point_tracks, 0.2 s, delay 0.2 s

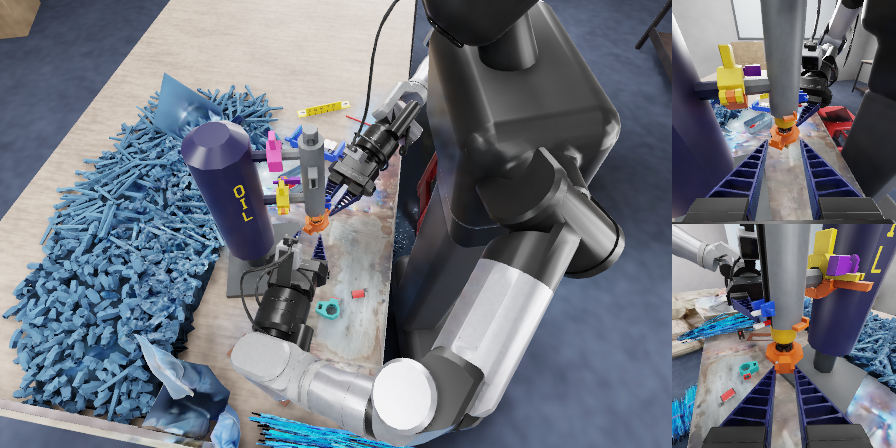R -20 -33 866, -59 76 -27, -80 -51 31, 24. L -56 26 788, 20 -75 63, 98 17 -11, 43. Camera 887, 0 -53 -85
0: (357.2, 171.9, 0.899)
1: (334.8, 214.4, 0.859)
2: (319.7, 204.8, 0.873)
10: (293.4, 285.1, 0.713)
11: (323.7, 238.8, 0.784)
12: (294.5, 233.5, 0.791)

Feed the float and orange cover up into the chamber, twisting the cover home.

0: (357.0, 170.1, 0.892)
1: (330.2, 210.1, 0.856)
2: (323.3, 205.7, 0.862)
10: (293.3, 285.0, 0.713)
11: (323.7, 238.7, 0.784)
12: (294.4, 233.4, 0.791)
